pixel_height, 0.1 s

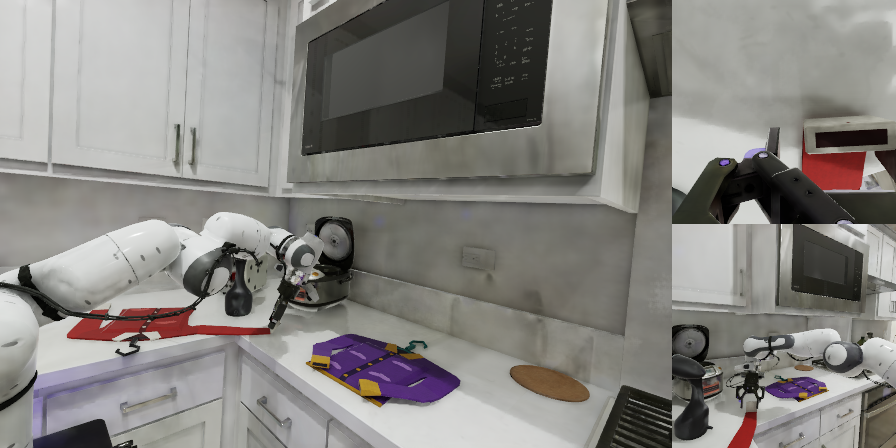R -201 412 1136, -39 92 -6, 15 0 -99, 68. Camera 440, 0 4 100, 100 -7 0

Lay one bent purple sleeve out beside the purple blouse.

R272323031500500500501
